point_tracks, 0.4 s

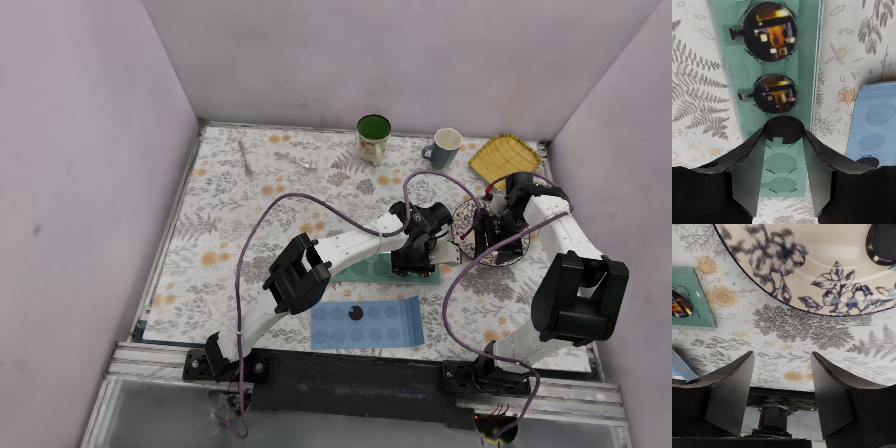R 382 85 923, -8 42 90, 100 7 6, 52. L 167 105 943, 25 46 85, -6 89 -46, 35. Camera 937, 0 -47 -88
0: (511.7, 239.6, 0.815)
1: (473.3, 256.9, 0.921)
2: (501.0, 258.6, 0.925)
10: (395.5, 245.8, 0.841)
11: (400.8, 275.0, 0.931)
12: (400.3, 254.9, 0.956)

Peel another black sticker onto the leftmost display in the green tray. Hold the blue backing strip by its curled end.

0: (520.2, 232.9, 0.822)
1: (484.6, 252.6, 0.930)
2: (513.5, 253.4, 0.929)
10: (404.2, 246.4, 0.869)
11: (404.8, 272.9, 0.963)
12: (403.8, 257.0, 0.984)
